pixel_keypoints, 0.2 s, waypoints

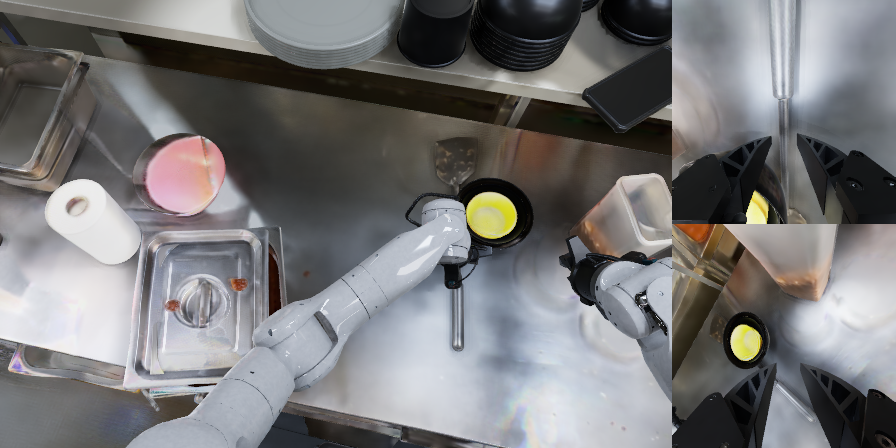R 416 88 912, 2 -5 100, 46 89 4, 29. L 264 78 1103, 30 24 92, -95 4 30, 41. Camera 1081, 0 -41 -91

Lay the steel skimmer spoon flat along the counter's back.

R760589500721552500735592500 L614535505607552503631552507
